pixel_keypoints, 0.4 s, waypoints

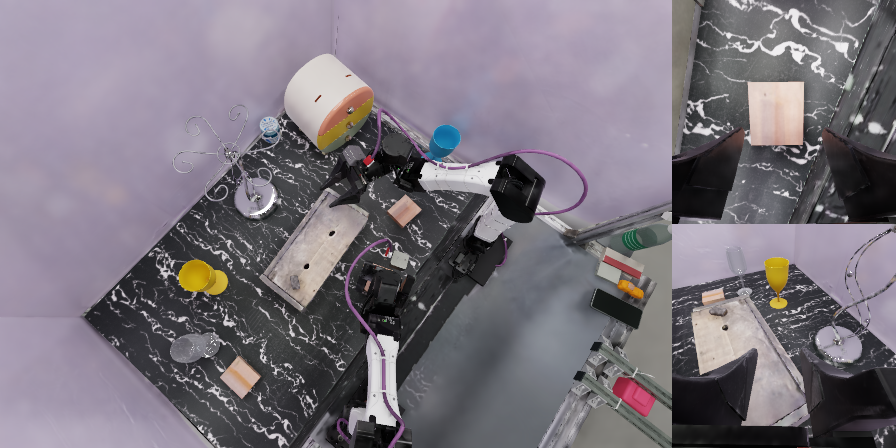R -19 -76 872, -89 43 -14, -45 -86 25, 49. L 133 171 980, 20 -37 91, 95 32 -8, 88. Camera 1056, 1 -28 -96

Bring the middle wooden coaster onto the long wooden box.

R533428500499475499486438501 L536627547559601542522582542
